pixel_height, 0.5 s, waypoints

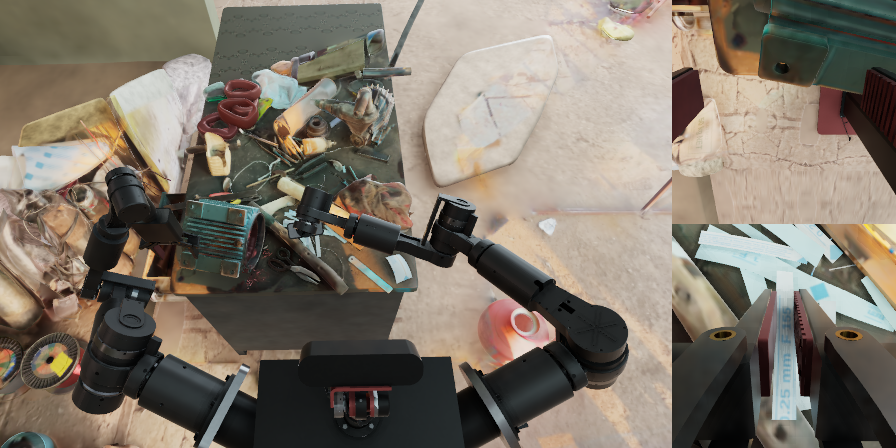R -114 1155 658, -8 88 48, 99 0 16, 10. L -449 1033 510, -1 100 1, 100 1 2, 86. Camera 1213, -1 86 51, 100 2 0

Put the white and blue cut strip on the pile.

R299220052514470506496 L180256180500500500500
